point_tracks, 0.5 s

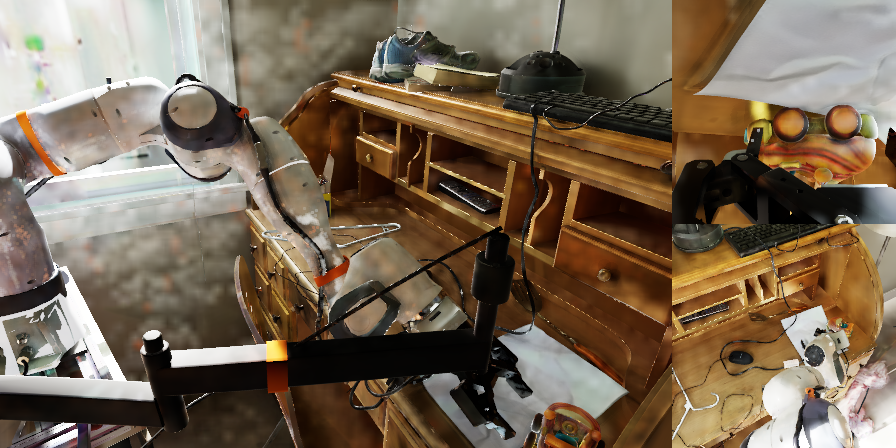R 278 290 681, 65 75 -15, 58 -36 73, 88. Camera 751, 0 -91 -41
0: (465.6, 353.6, 0.698)
1: (509.8, 442.2, 0.641)
2: (530.4, 393.7, 0.720)

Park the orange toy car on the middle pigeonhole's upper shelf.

0: (477.8, 365.2, 0.700)
1: (524.2, 454.1, 0.642)
2: (543.0, 404.3, 0.720)
